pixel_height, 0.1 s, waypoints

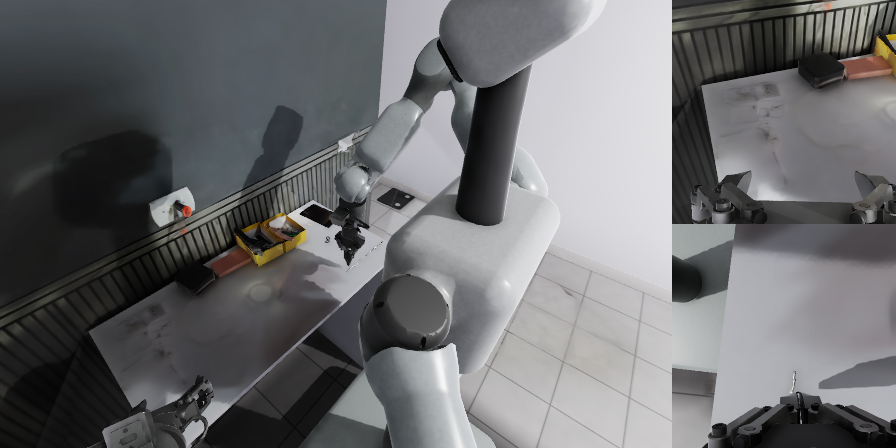R 46 771 751, 1 100 0, -84 1 54, 4. L -284 591 266, -35 61 71, 89 -3 46, 89. Camera 796, 0 63 78, 100 -1 0

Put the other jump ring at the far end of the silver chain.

R344270017499499500496
